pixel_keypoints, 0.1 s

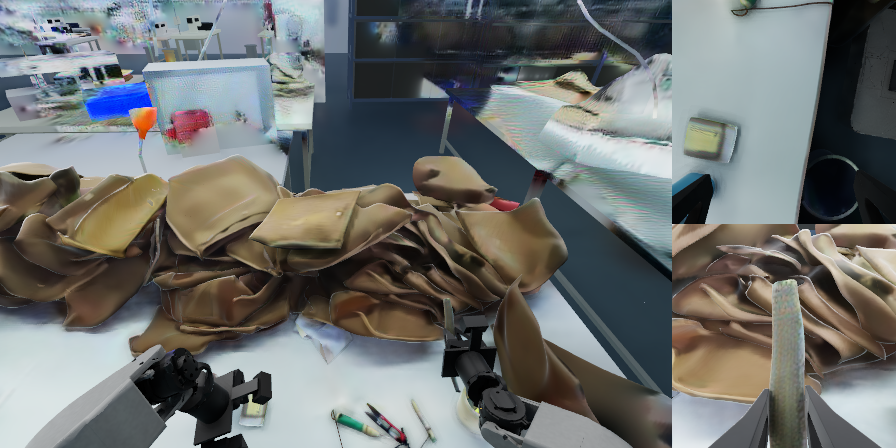R 255 241 732, -6 -34 94, 100 -4 5, 22. L -174 374 620, 37 71 60, 18 58 -80, 86. Base. Camera 840, 0 -82 -58

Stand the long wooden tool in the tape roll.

R651744491621673489631673488 L369760500406848495409755503 B500500500
